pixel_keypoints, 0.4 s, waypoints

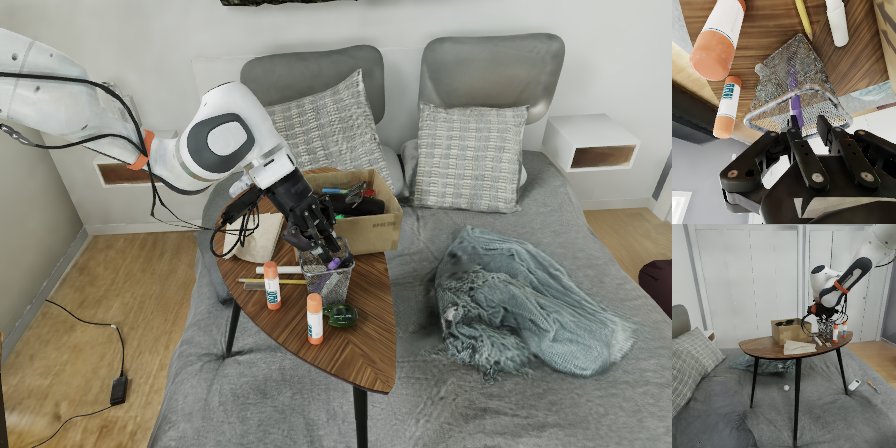R -12 52 862, 53 81 24, 48 -52 70, 29. Camera 652, 0 -82 -58

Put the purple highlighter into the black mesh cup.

R441392448463498428491460469
